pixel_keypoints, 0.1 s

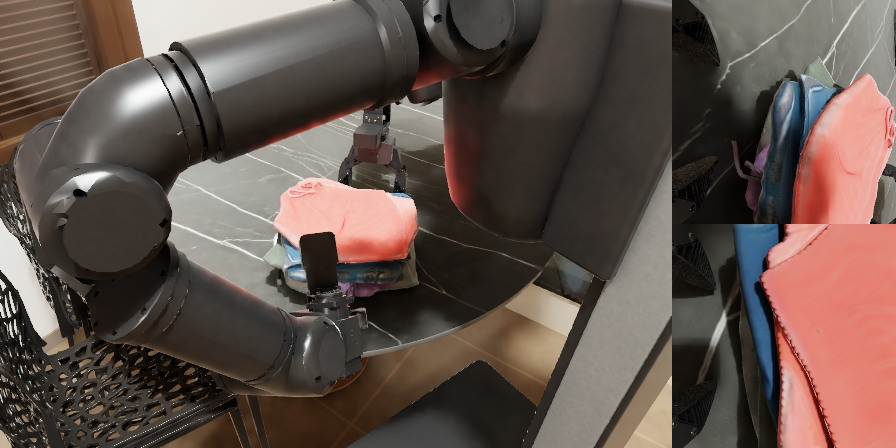R 78 -40 1130, -4 88 46, -96 -16 21, 92. L -37 158 827, -14 9 99, 98 -10 14, 92. Camera 655, 0 -80 -60

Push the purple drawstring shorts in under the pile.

R537399501557479502509468501 L487655499513637499446650499
